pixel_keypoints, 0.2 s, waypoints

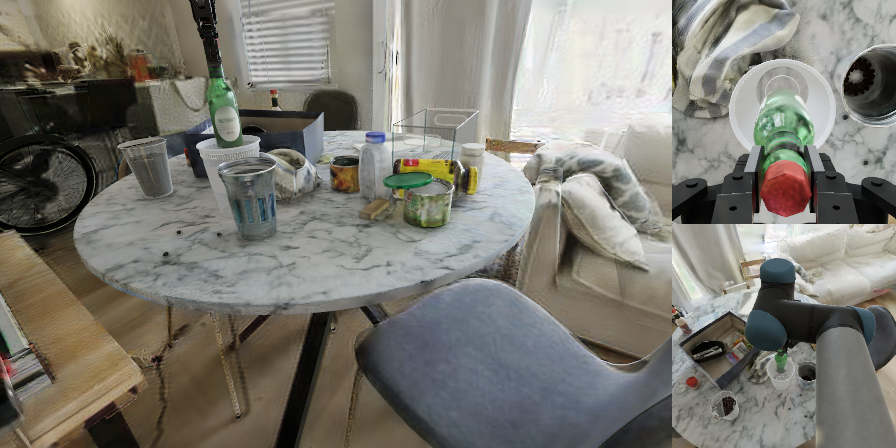R -206 -285 547, 5 89 45, 28 42 -86, 23. Camera 273, -5 -89 -46

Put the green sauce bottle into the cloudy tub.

R369194565385312541385313578
